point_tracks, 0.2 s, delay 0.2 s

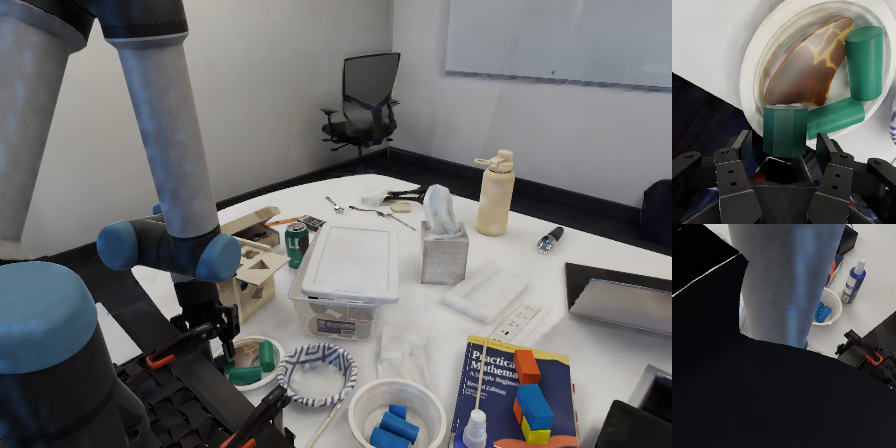R -233 251 825, 23 97 8, 94 -20 -28, 53. Camera 641, -3 -90 -44
0: (198.4, 295.0, 0.815)
1: (198.6, 357.0, 0.835)
2: (231.2, 352.5, 0.815)

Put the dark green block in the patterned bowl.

0: (199.6, 301.0, 0.816)
1: (199.8, 363.0, 0.835)
2: (232.3, 358.5, 0.815)
